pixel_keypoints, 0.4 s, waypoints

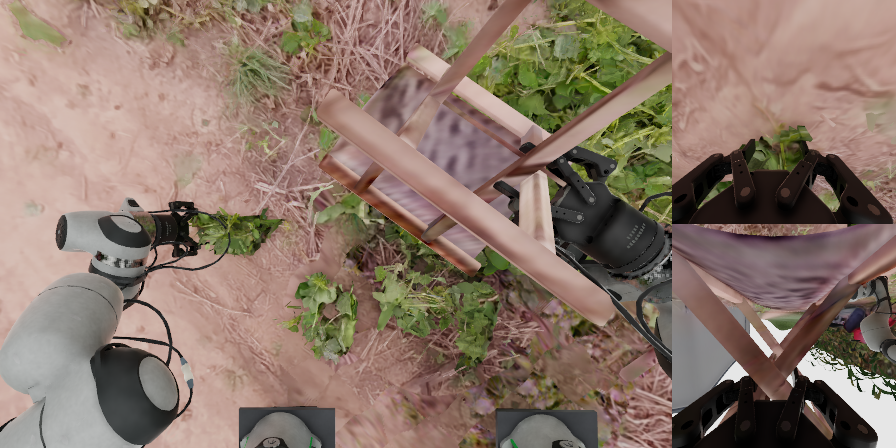R 223 -69 473, -82 -57 3, -57 82 0, 53. L -356 13 1043, 50 -1 87, -8 -100 3, 76. Camera 1055, -3 -3 -100

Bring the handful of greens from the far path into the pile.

R760500500687401500671433500 L359508495395481495395538496
